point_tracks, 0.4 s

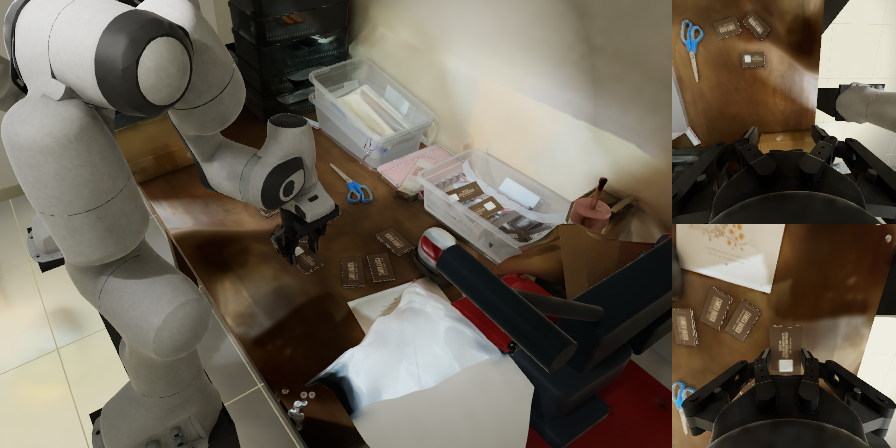R -73 63 1136, 3 75 66, -78 43 -46, 46. L -350 -324 1277, -2 77 64, -82 35 -45, 85. Camera 886, 0 -76 -65
0: (298.0, 210.5, 1.056)
1: (314.5, 245.8, 1.151)
2: (290.1, 259.7, 1.121)
10: (185.7, 43.7, 1.201)
11: (172.9, 97.2, 1.253)
12: (213.3, 87.3, 1.301)

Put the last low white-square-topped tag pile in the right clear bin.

0: (328.4, 183.8, 1.037)
1: (336.0, 223.9, 1.127)
2: (328.3, 230.8, 1.112)
